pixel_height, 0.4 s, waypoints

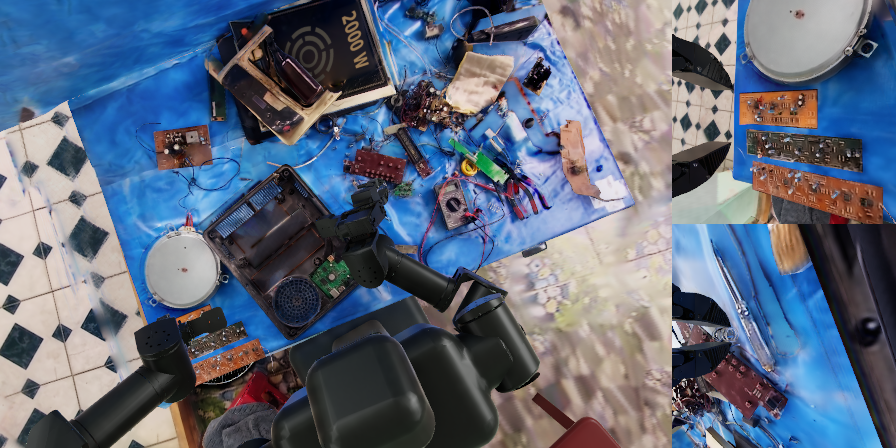R 113 1378 207, 31 82 49, -42 -34 84, 17. L -399 1291 -171, -25 96 -11, 37 -1 -93, 59. Camera 1401, 0 100 8, 100 0 0

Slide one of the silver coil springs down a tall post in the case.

R382189044501500500494 L172338111500500500499
